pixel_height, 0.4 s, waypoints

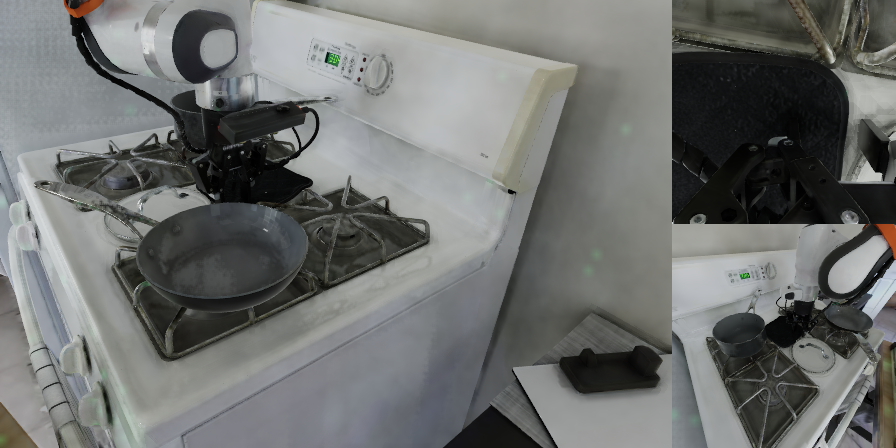R -160 394 695, 0 100 0, -69 0 -73, 49. Camera 412, 2 53 85, 100 -5 0

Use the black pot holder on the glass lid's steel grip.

R233200017501500499460
